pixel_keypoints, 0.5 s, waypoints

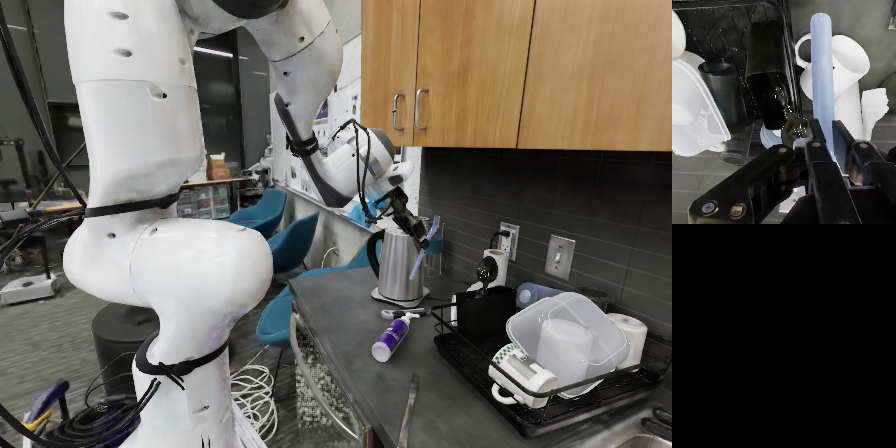R 217 47 808, 62 76 21, -18 -12 98, 13. Camera 519, -1 -97 -24

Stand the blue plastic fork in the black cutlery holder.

R564460475595517482592514466
